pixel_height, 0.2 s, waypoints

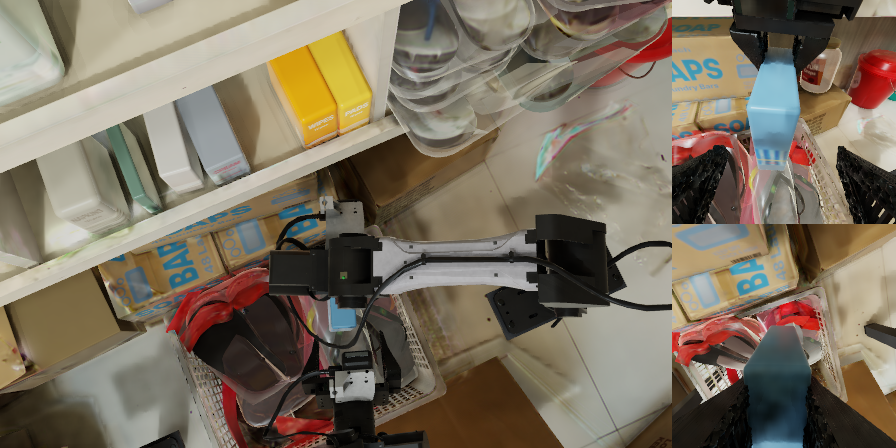R 6 1124 123, -5 98 18, 100 4 6, 31. L 20 1135 10, -5 36 93, 100 -3 6, 93. Camera 1558, 0 99 16, 100 0 0

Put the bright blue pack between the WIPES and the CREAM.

R343265429500499495469 L347330423505500506501
